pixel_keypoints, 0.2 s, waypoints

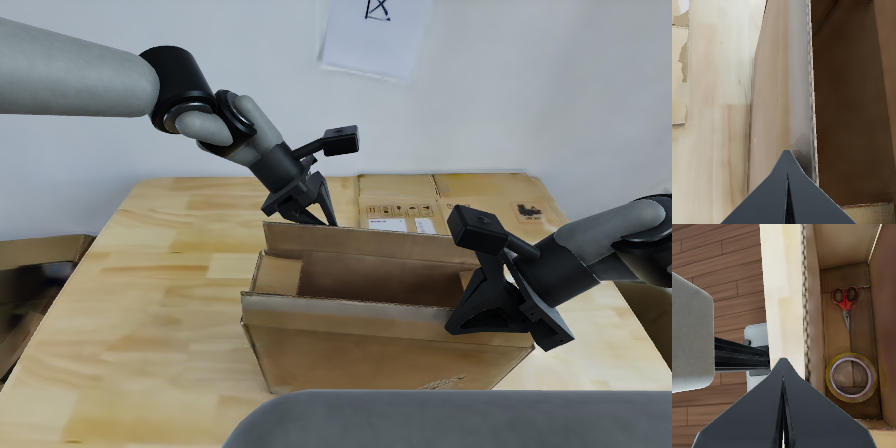R 132 112 364, -66 61 44, 8 -52 85, 0. L -8 5 465, 61 70 37, -8 52 -85, 0. Base. Camera 671, 1 -69 -72

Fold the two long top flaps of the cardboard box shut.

R719550525 L435415488493520488494508489 B500500500
